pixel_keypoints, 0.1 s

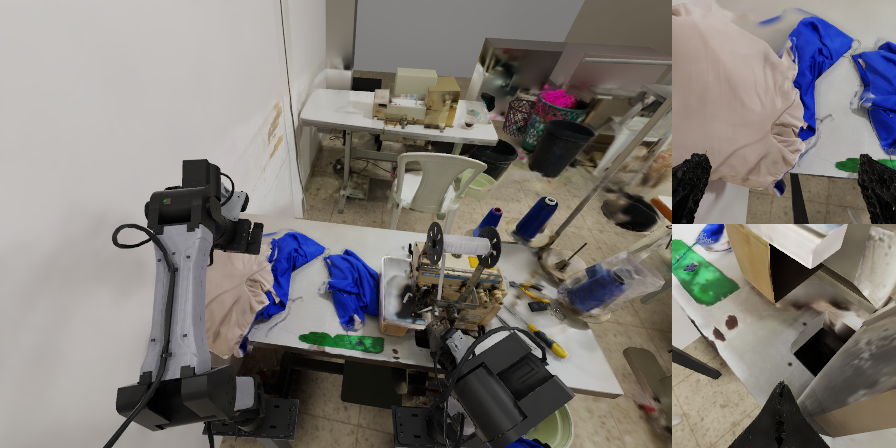R 260 349 746, -53 1 85, 78 -40 49, 0. L -224 41 639, -1 25 97, 100 7 -1, 94. Camera 817, 2 -69 -72

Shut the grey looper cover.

R652730505608692513613686509 L381508500
